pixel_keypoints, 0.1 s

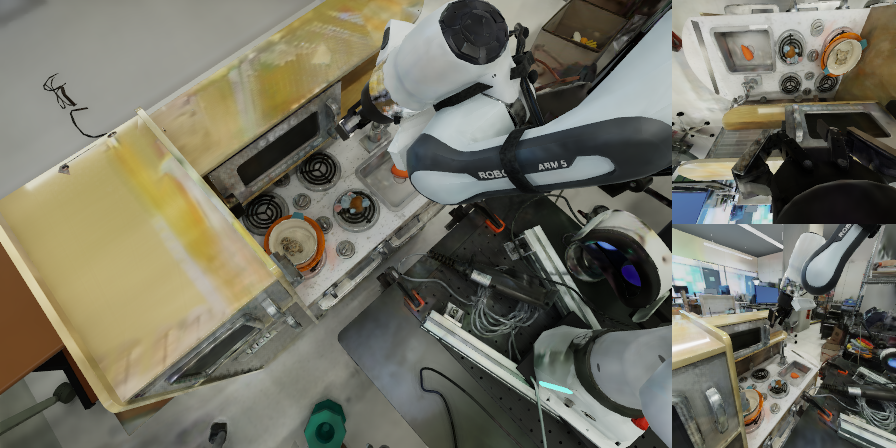R 40 -195 681, -27 -1 96, -76 62 -21, 58. Camera 973, 0 -33 -95

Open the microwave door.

R545314501535327501504362501
